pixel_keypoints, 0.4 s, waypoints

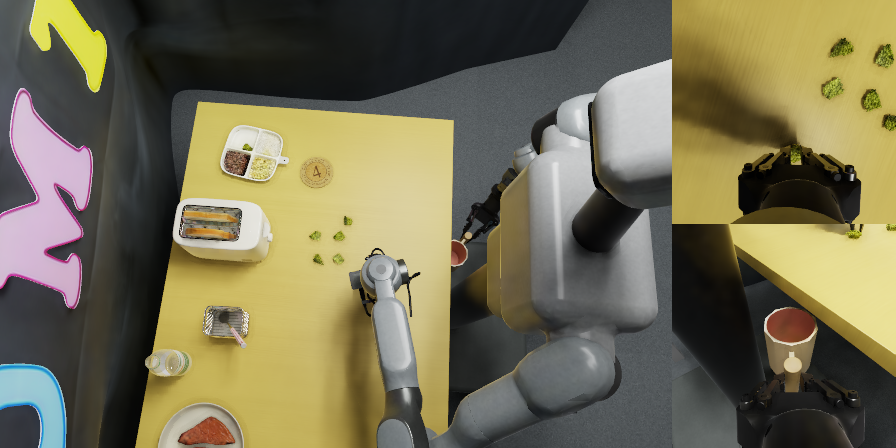R 395 45 1522, -45 72 53, -77 -61 19, 22. L 104 131 1397, -2 7 100, -24 -97 7, 16. Camera 1391, 0 -28 -96

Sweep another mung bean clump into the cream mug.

R652480500631525502626520499 L561560504556547504559571504
